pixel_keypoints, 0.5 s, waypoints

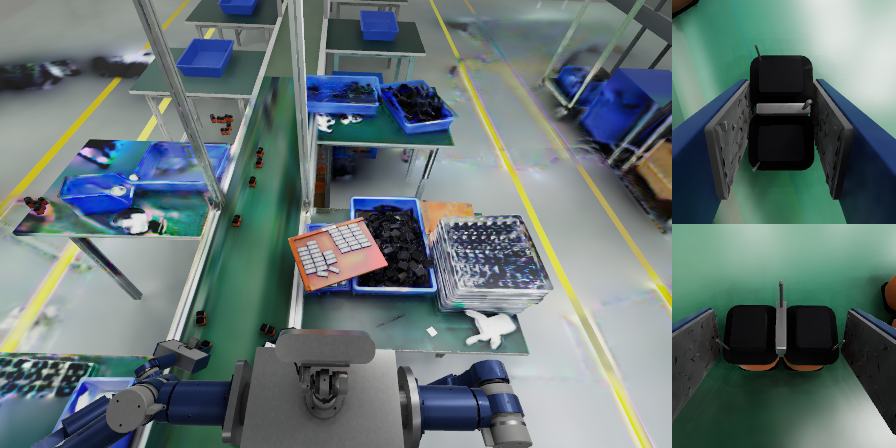R -265 479 1188, -66 30 68, 27 -75 60, 67. L -493 462 1191, 14 19 97, 94 30 -19, 30. Camera 1261, 3 -62 -78

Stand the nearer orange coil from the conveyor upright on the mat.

R447689491423710489435671495 L357684467381677471372671469
